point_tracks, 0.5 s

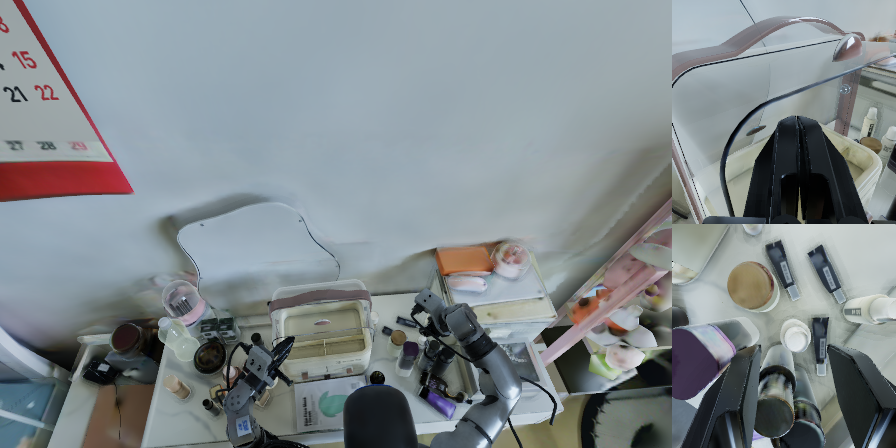R 248 283 966, -27 40 88, 75 -49 45, 37. L -106 274 830, 59 -62 52, 81 44 -39, 0. Camera 1107, -1 -65 -76
0: (451.1, 320.2, 0.861)
1: (419.9, 333.8, 0.953)
2: (433.2, 320.8, 0.979)
10: (254.5, 383.7, 0.768)
11: (294.0, 342.7, 0.827)
12: (287.6, 337.8, 0.834)

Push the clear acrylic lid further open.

0: (439.8, 311.9, 0.883)
1: (420.7, 334.5, 0.970)
2: (434.9, 322.8, 0.991)
10: (257.1, 364.7, 0.766)
11: (297.3, 325.7, 0.823)
12: (290.9, 320.8, 0.831)
